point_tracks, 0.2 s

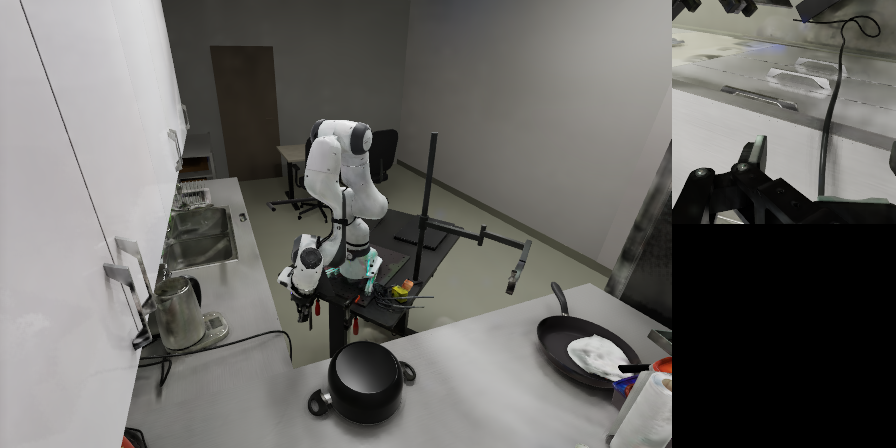R -148 325 1243, -22 66 72, 35 74 -57, 88. Camera 967, 0 -89 -45
0: (301.0, 294.4, 1.156)
1: (292.5, 298.0, 1.274)
2: (300.6, 323.6, 1.213)

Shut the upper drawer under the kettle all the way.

0: (300.3, 294.8, 1.156)
1: (291.8, 298.4, 1.273)
2: (299.9, 324.0, 1.212)
